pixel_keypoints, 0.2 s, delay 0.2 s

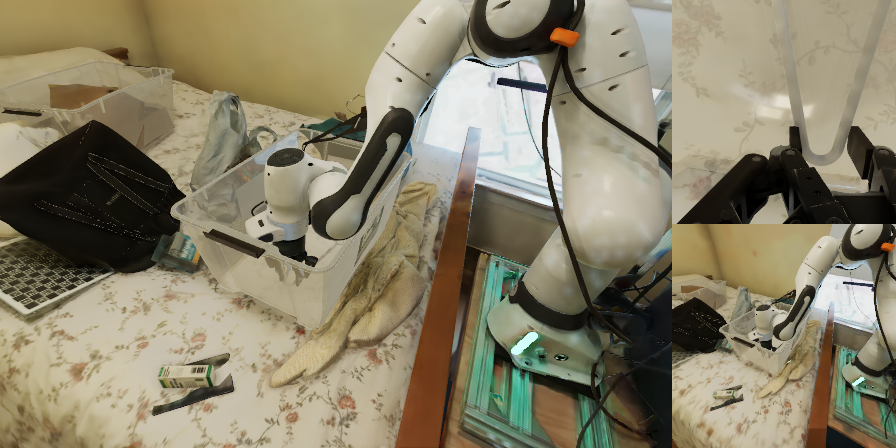R -115 138 820, -6 77 64, 95 25 -20, 39. Camera 679, 7 -78 -62

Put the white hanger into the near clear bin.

R448527503446576501454579511
